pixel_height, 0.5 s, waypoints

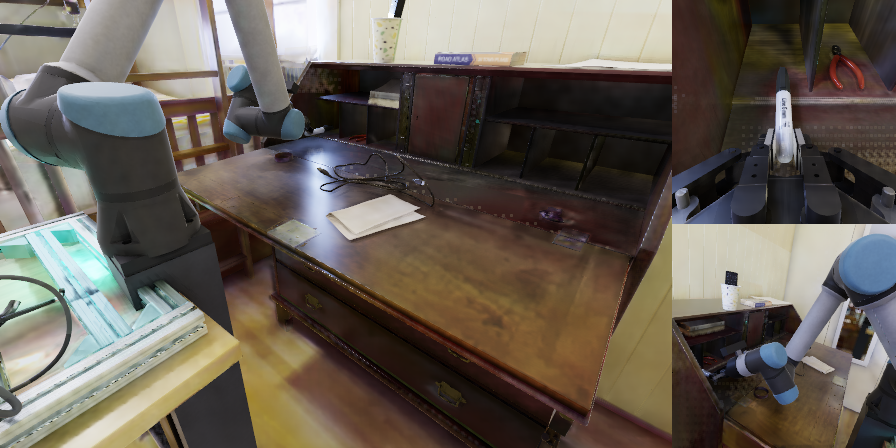R -100 237 1124, 55 59 59, 73 0 -68, 16. Camera 285, 0 47 88, 100 0 0

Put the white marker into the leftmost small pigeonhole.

R325129034500500500484
